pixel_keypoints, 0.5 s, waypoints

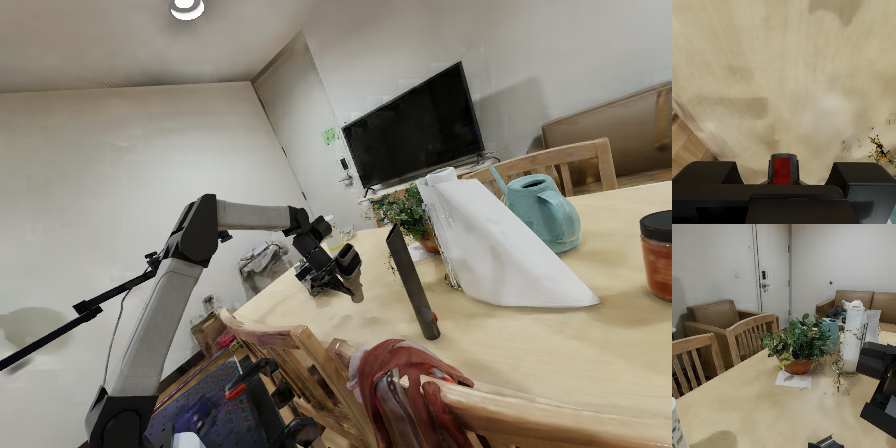R 47 166 640, 65 76 2, 61 -54 57, 30. Camera 394, -40 -89 -22

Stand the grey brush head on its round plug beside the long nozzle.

R503551496537605453541597428
